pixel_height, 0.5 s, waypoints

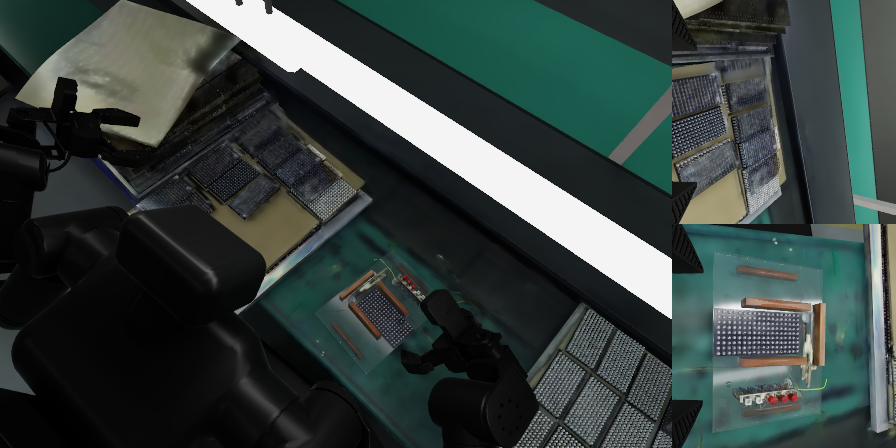R 178 906 235, -30 89 35, 76 0 65, 108. L -414 762 646, 70 58 42, 51 0 -86, 108. Camera 1030, 0 87 49, 100 0 0

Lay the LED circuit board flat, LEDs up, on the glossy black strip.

R402336038501501500500
